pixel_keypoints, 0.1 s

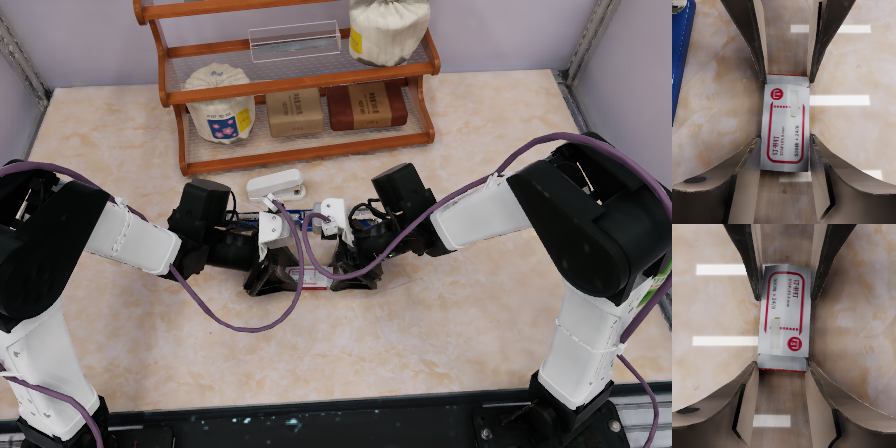R -4 83 818, -84 36 42, -6 -81 58, 37. L -66 81 815, 91 19 36, 6 82 -58, 39. Camera 745, 0 -56 -83

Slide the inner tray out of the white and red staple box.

R566538500502594502501553498 L388557503460596504460554501
